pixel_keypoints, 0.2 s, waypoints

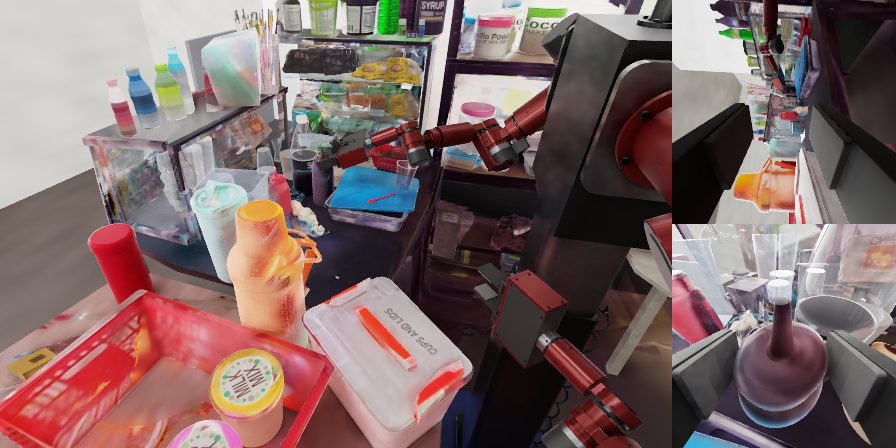R -38 -200 1214, -90 28 32, 12 -56 82, 60. L 288 109 747, -37 -53 76, 6 81 59, 43. Camera 675, -1 -82 -57

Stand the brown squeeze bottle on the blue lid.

R523385501486412504490398497 L696653500646601498652569502
